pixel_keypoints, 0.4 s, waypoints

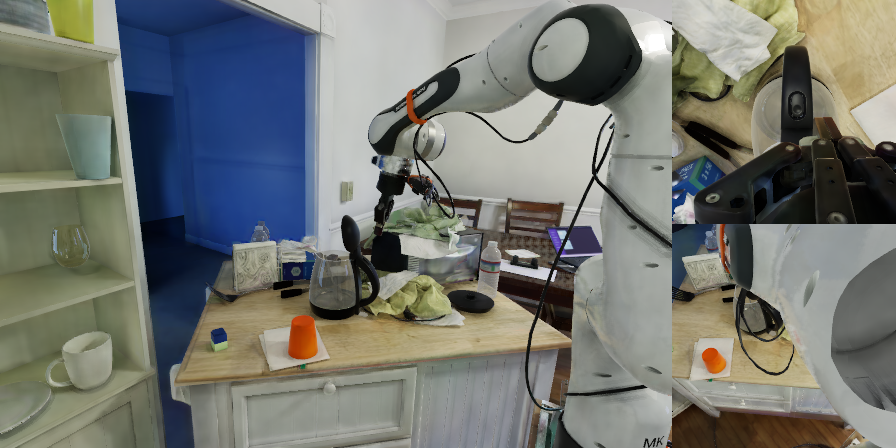R 121 19 969, -20 93 32, -38 23 -90, 2. Camera 512, 2 -97 -23

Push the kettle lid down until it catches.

R553445515542504511540507511
